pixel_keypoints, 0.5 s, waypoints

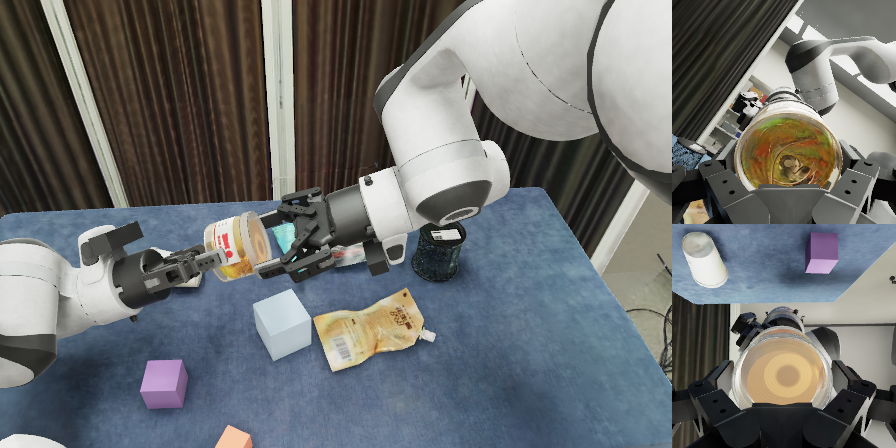R -103 30 685, -94 31 13, 12 67 -73, 85. L -144 34 685, 94 -32 -13, -8 18 -98, 81. Camera 722, 3 -73 -68

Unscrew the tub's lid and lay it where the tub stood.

R506489491422493489422572494 L317580501389549531402534474
